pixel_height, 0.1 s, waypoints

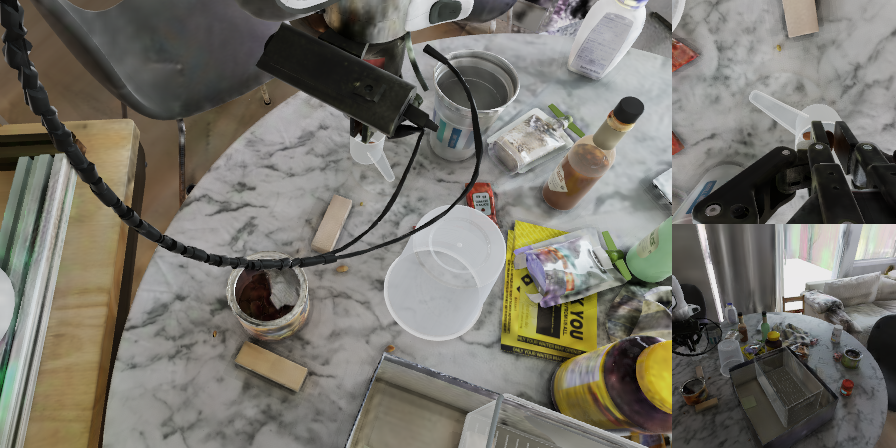R 34 481 370, 1 100 -2, -83 2 55, 9. Camera 549, 0 90 45, 100 0 0

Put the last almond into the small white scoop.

R366126064502501501491
